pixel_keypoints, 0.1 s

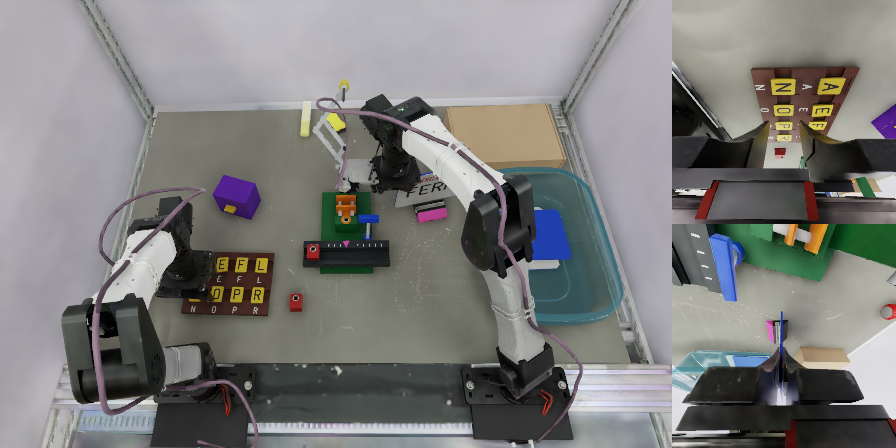R 152 -80 1002, 1 43 90, -22 -88 42, 4. L -273 134 974, -10 48 87, 3 -87 48, 48. Camera 959, -4 -49 -87

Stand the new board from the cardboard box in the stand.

R579401502572455501570445499 L364560500376573498371614502
